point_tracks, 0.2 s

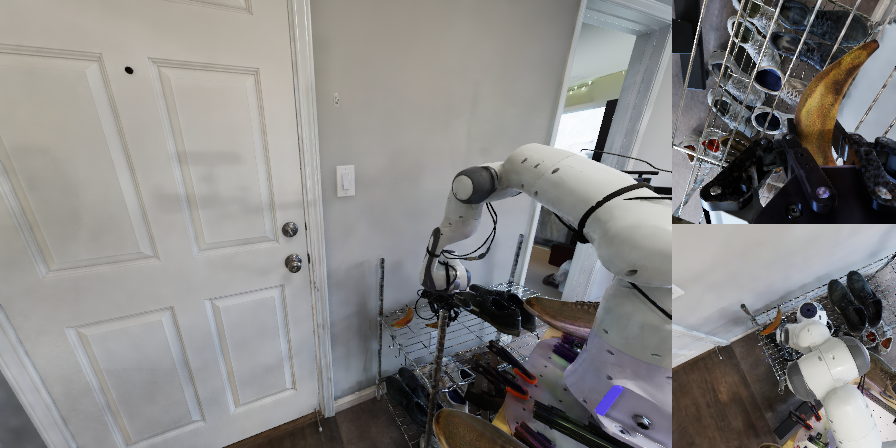R 492 450 961, 8 97 22, -63 -12 76, 36. Camera 516, -4 -96 -27
0: (444.2, 298.7, 0.935)
1: (449.7, 325.1, 0.940)
2: (437.2, 319.3, 0.982)

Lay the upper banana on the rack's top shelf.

0: (444.1, 298.7, 0.935)
1: (449.6, 325.1, 0.940)
2: (437.1, 319.3, 0.983)
